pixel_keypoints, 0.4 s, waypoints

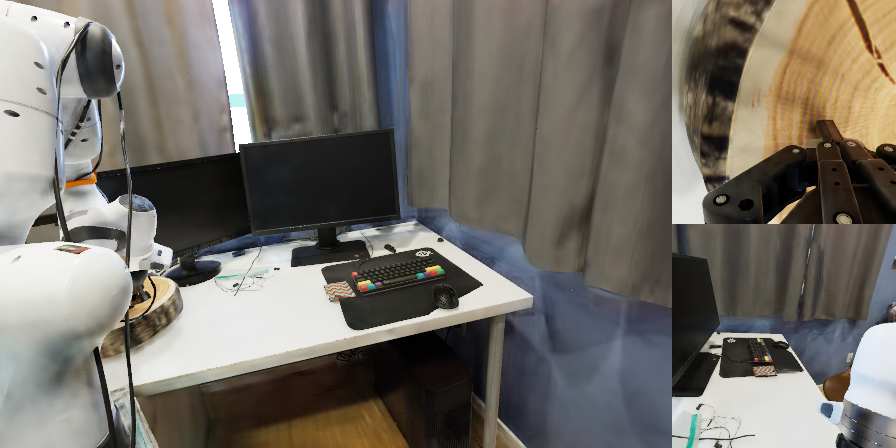R -571 223 904, -36 79 50, -82 -52 25, 1. Camera 533, -9 -94 -32

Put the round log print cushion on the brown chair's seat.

R298578505297626507295621504
